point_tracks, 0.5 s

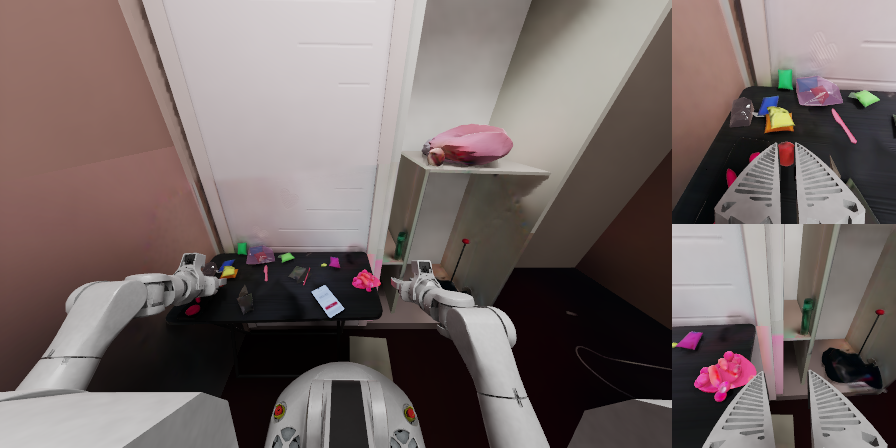R 252 215 737, 1 9 100, 100 1 -1, 59. L -442 219 738, -10 21 97, 99 -5 12, 21. Base. Camera 633, 0 -87 -50
0: (414.5, 288.0, 0.617)
1: (391.8, 280.4, 0.737)
2: (412.7, 280.7, 0.736)
10: (202.4, 284.3, 0.622)
11: (226.0, 281.0, 0.741)
12: (214.5, 281.9, 0.736)
base: (0.000, 0.000, 0.000)

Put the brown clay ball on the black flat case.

0: (414.5, 288.0, 0.617)
1: (391.7, 280.4, 0.737)
2: (412.7, 280.7, 0.736)
10: (200.5, 279.3, 0.640)
11: (211.1, 278.1, 0.751)
12: (205.2, 280.0, 0.742)
